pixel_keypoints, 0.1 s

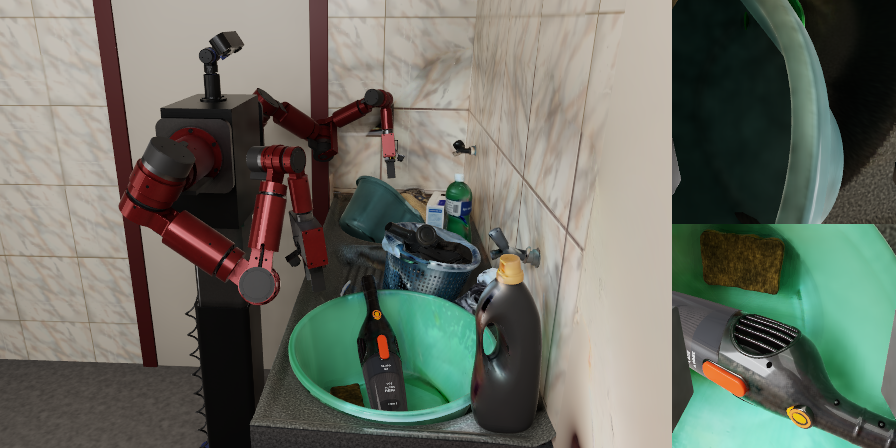R -47 123 1241, 14 93 35, -26 -31 91, 54. L 204 -182 2056, 9 99 8, -12 9 -99, 62. Camera 791, 0 -94 -34

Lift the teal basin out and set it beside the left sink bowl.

R471508500483594498476572503 L552391497554441502553440496
